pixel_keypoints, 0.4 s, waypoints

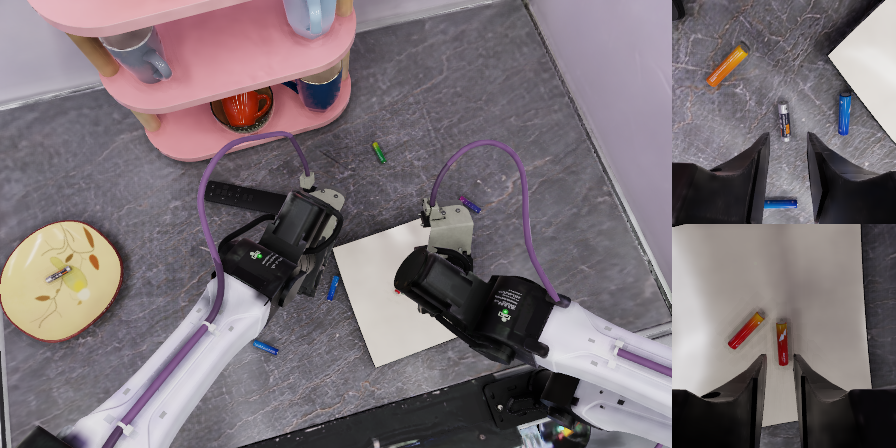R 150 94 686, -8 -25 96, 99 -13 5, 20. L -56 75 701, 15 -5 99, 92 37 -12, 29. Camera 746, 1 -28 -96

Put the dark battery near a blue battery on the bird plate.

R619639500583590500604585500 L448595543479581537450565536
